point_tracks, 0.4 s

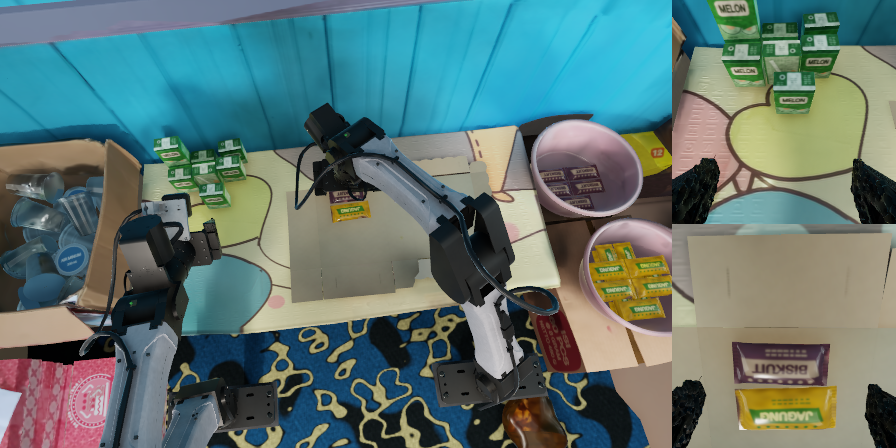R 25 -86 888, 1 13 99, 100 -8 0, 93. L -272 6 775, -6 -47 88, 100 -10 2, 79. Camera 872, -2 -35 -94
0: (349.1, 169.0, 0.769)
1: (321.7, 185.8, 0.888)
2: (374.0, 181.9, 0.888)
10: (173.3, 262.4, 0.670)
11: (217.6, 224.4, 0.776)
12: (164.8, 229.6, 0.774)

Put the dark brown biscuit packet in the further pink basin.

0: (348.2, 174.2, 0.788)
1: (321.4, 189.5, 0.907)
2: (373.2, 186.4, 0.907)
